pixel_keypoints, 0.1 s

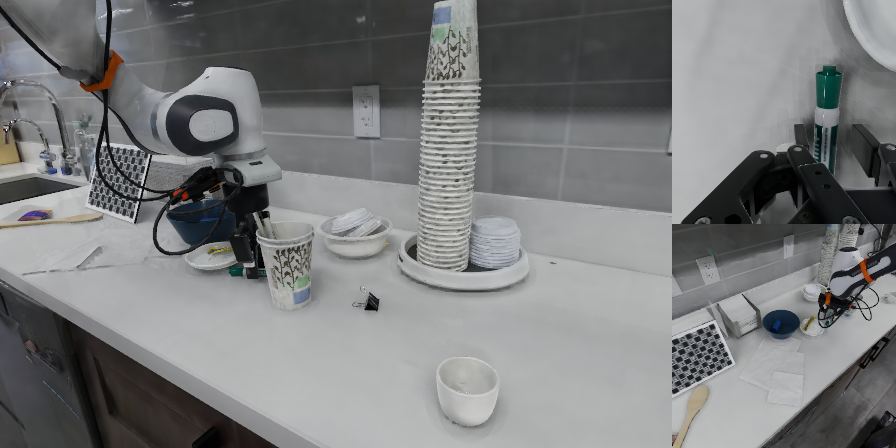R -146 81 802, 7 95 32, 16 -32 93, 38. Camera 349, -5 -94 -33

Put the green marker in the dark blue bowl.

R413476498416579503425560497
